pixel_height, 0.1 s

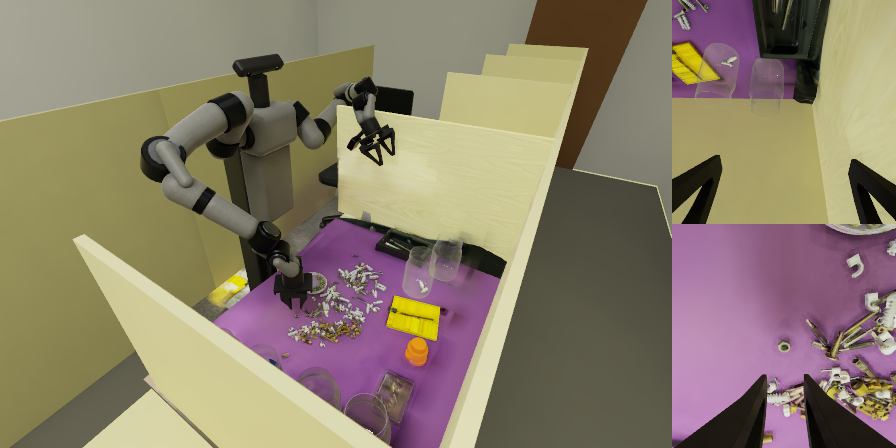R -114 715 636, 1 100 -2, 100 -1 7, 24. L 165 426 1013, 49 82 -29, 54 -3 84, 89. Camera 769, 0 56 83, 100 0 0

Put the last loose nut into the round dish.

R296310030501496500501
